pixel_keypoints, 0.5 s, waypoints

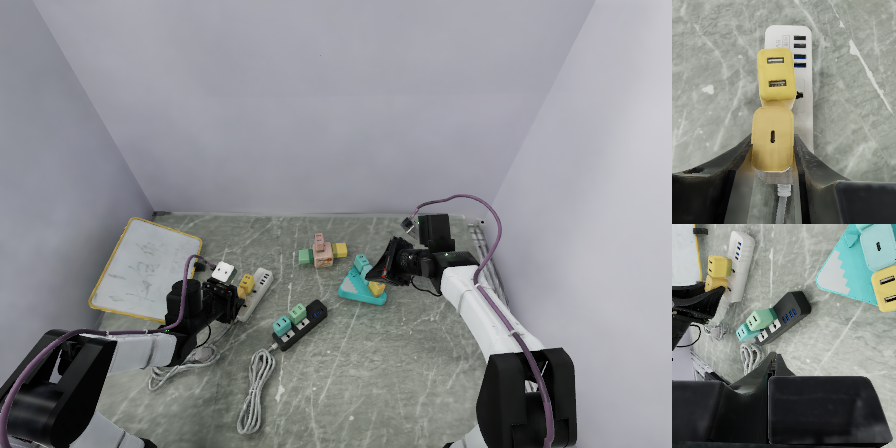R 82 120 795, -64 5 77, 71 42 56, 0. L -268 200 899, 36 -31 88, 92 29 -27, 28. Camera 864, 1 -67 -74

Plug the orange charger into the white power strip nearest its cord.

R574580500 L368667502403631507397627499
